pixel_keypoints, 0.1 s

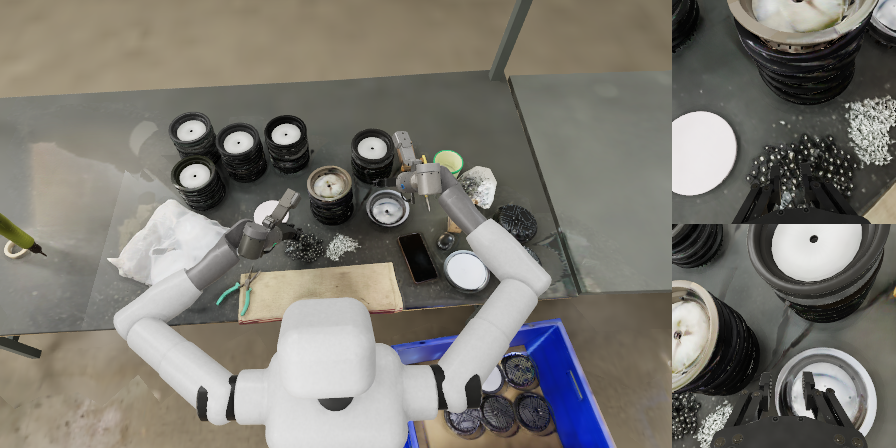R 139 -126 1273, -37 -5 93, 93 -13 36, 30. L -125 14 1267, 34 -11 93, 86 44 -26, 19. Camera 1202, -2 -49 -87

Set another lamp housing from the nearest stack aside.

R547426484519432483536429487 L441515500466512499453502501
